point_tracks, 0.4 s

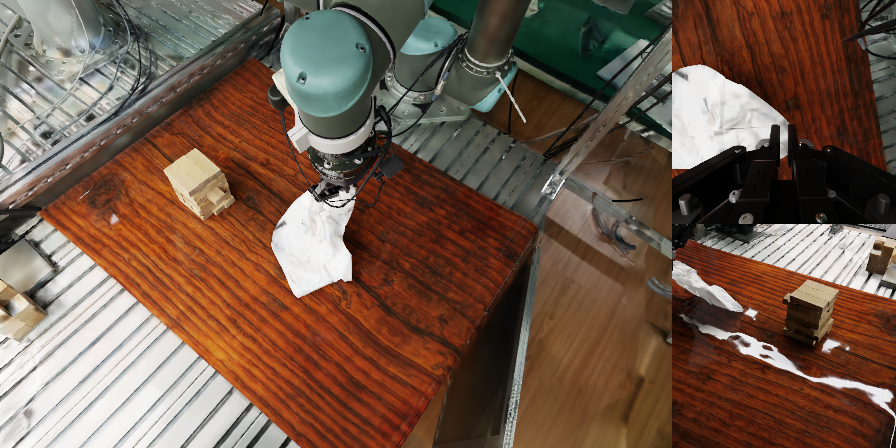R 21 -68 723, 9 19 98, 78 -62 5, 10. Camera 749, 3 -49 -87
0: (343.5, 160.4, 0.605)
1: (341.4, 189.5, 0.722)
2: (355.3, 178.6, 0.724)

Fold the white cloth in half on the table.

0: (348.6, 159.8, 0.612)
1: (346.3, 187.3, 0.728)
2: (355.4, 180.3, 0.730)
